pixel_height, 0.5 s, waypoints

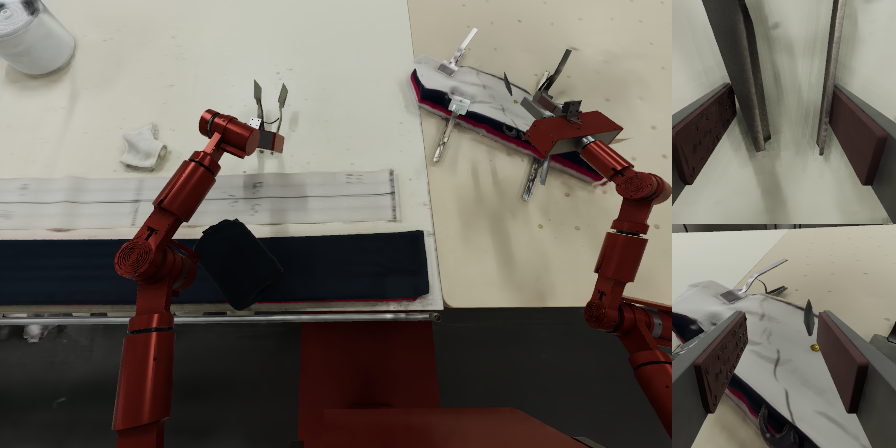R 502 573 504, -21 32 92, 98 5 21, 41. L -207 705 468, 9 89 44, 98 0 -20, 53. Camera 716, 0 95 30, 100 0 0

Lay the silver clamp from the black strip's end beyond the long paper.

R535102144500500500501 L266145006500500501465
